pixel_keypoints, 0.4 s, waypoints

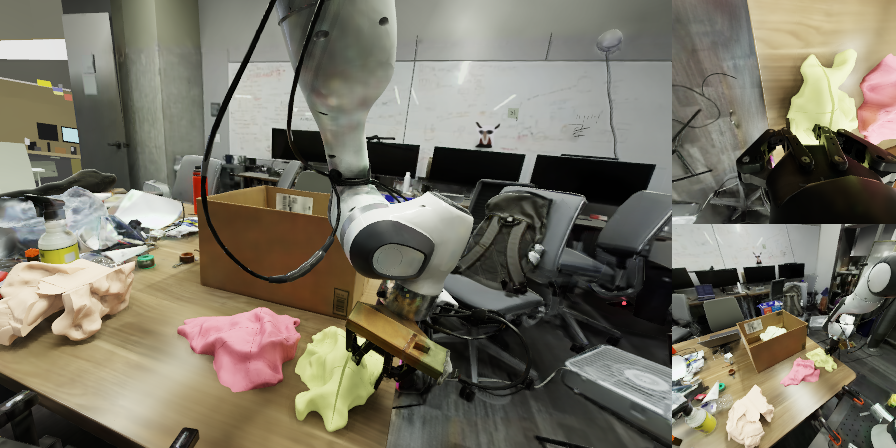R 57 276 505, -30 89 34, -86 -40 30, 37. Camera 412, 8 -97 -25

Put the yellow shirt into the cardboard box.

R560576448541666460530657439
